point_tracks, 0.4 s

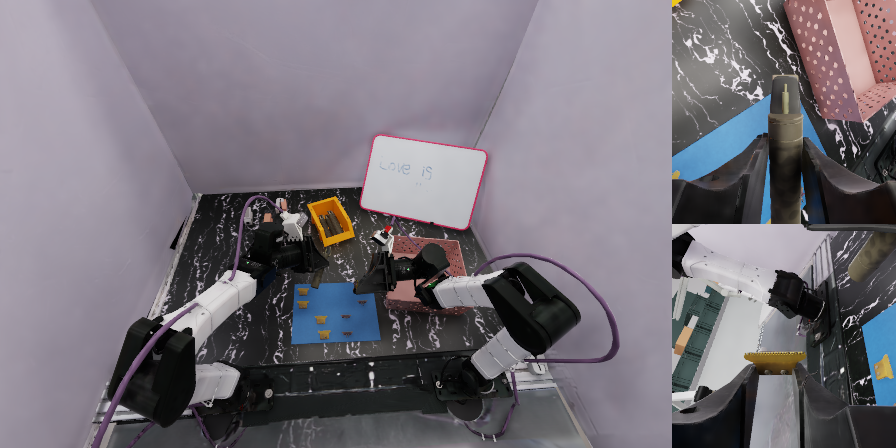R 59 162 694, -99 6 -13, -12 17 98, 25. L -41 106 782, 71 -12 70, 70 -7 -71, 22. Camera 826, 1 -64 -76
0: (404.2, 283.2, 0.710)
1: (361.1, 287.9, 0.672)
2: (357.5, 286.8, 0.716)
10: (287.1, 270.7, 0.698)
11: (326.7, 260.9, 0.767)
12: (317.0, 260.5, 0.797)

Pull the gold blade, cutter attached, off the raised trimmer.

0: (403.6, 284.7, 0.706)
1: (358.8, 287.9, 0.684)
2: (357.4, 288.0, 0.703)
10: (299.2, 255.6, 0.720)
11: (325.2, 243.5, 0.819)
12: (319.6, 243.8, 0.829)
